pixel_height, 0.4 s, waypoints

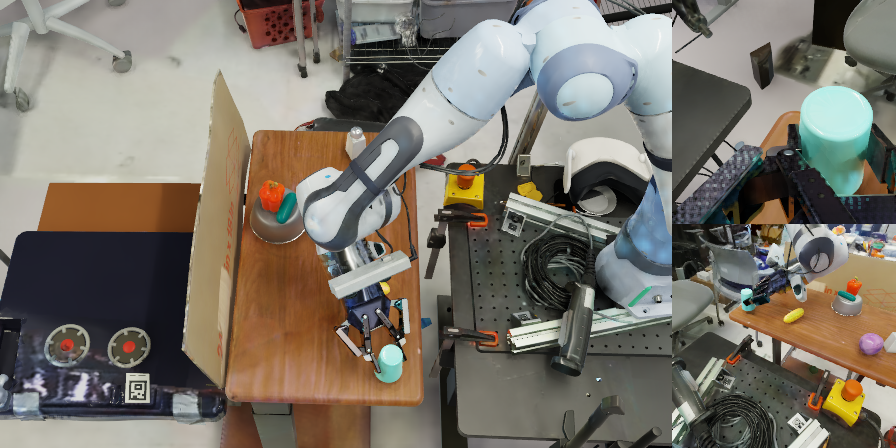R 93 1200 460, 38 51 -77, -90 1 -44, 45. Camera 1250, 0 85 52, 100 0 0

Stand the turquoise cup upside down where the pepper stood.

R389362050499500500460
